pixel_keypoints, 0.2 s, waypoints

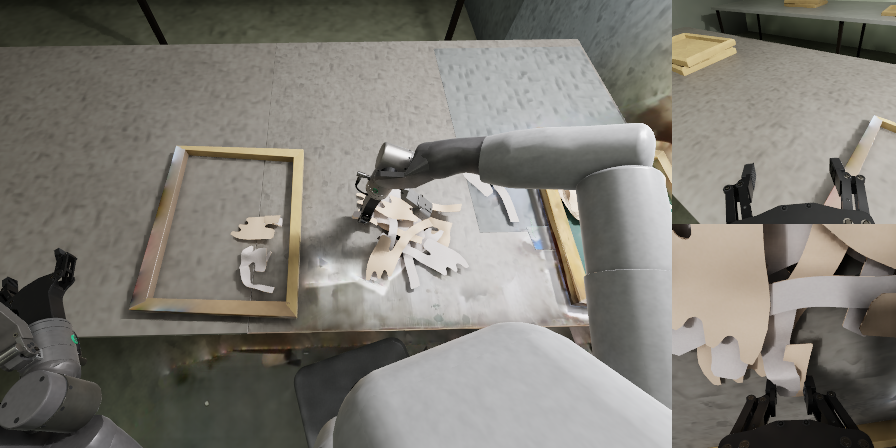R 73 -25 855, -20 39 90, -23 87 -43, 25. L -493 74 515, -62 -56 55, 77 -57 28, 72. Camera 791, 0 -45 -89

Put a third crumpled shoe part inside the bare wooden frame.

R529452500518480493516489506 L210646500231542500173593500
